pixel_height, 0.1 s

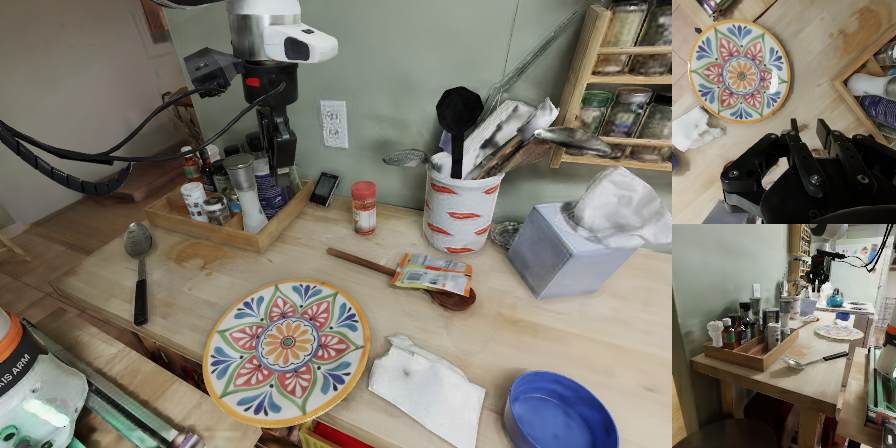R -111 231 475, -10 99 0, -38 -4 92, 30. Camera 469, -5 58 82, 100 8 0

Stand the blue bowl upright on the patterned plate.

R303191219497515493501
